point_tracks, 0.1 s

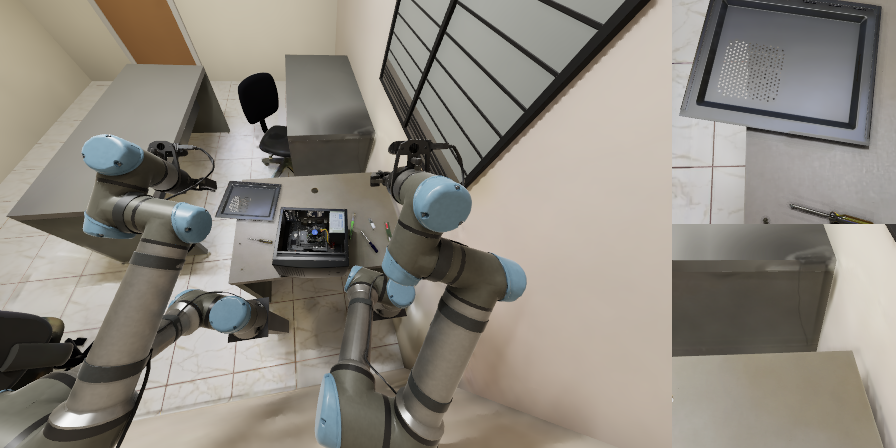R 157 -144 570, 1 -40 92, 100 -3 -3, 53. L -464 -116 674, -13 3 99, 99 -8 13, 88. Camera 1075, 6 -50 -87
0: (402.4, 182.8, 0.460)
1: (377.4, 174.6, 0.571)
2: (402.9, 173.6, 0.569)
10: (176.4, 181.6, 0.555)
11: (216.9, 189.1, 0.681)
12: (183.0, 191.0, 0.667)

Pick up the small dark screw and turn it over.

0: (403.4, 182.1, 0.473)
1: (383.7, 176.1, 0.585)
2: (396.2, 175.6, 0.585)
